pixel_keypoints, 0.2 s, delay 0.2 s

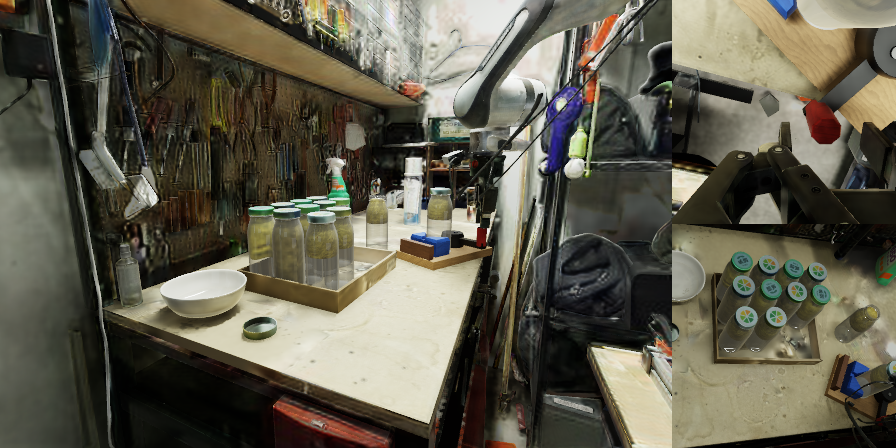R 365 -4 832, 1 98 20, 22 -19 96, 54. Camera 262, -1 -98 -19

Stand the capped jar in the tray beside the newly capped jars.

R649424499649501495642492503
